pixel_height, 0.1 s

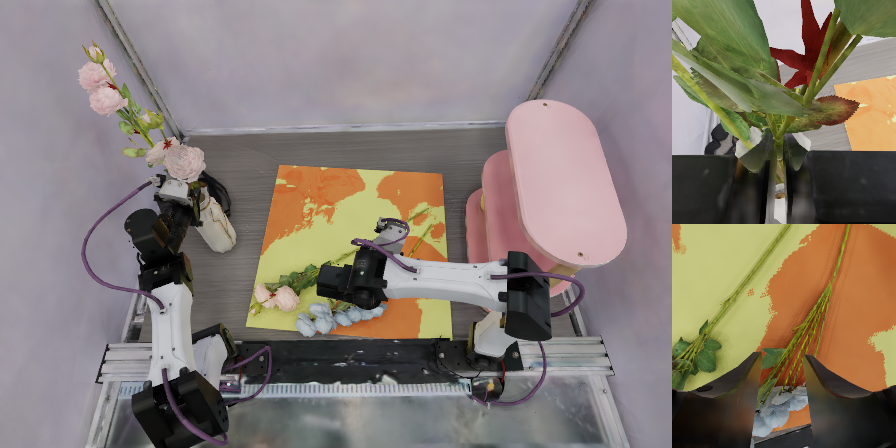R 69 798 331, 22 65 73, 93 7 -35, 35. L -343 689 481, 12 7 99, 97 19 -13, 3. Camera 955, -2 87 49, 100 3 0

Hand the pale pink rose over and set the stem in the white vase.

R385277130499512492499 L195191265500500500497
